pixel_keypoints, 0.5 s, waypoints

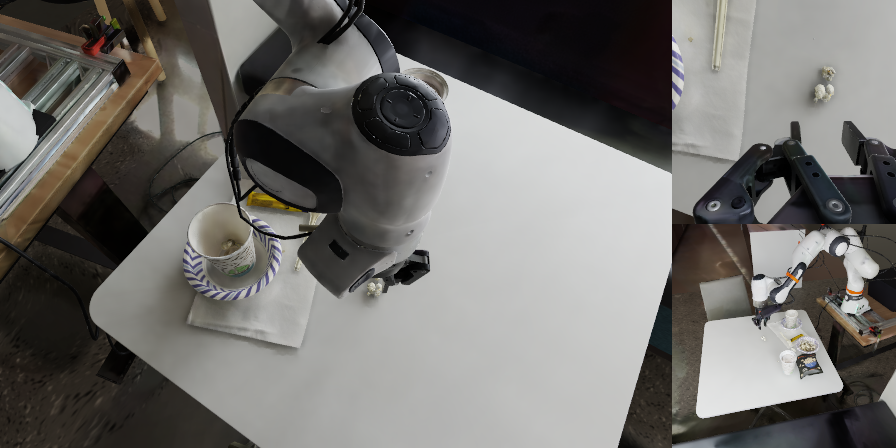R 45 82 597, 0 46 89, 100 4 -2, 42. Camera 653, 1 -46 -89

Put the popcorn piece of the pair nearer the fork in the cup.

R552551526518596523564601522
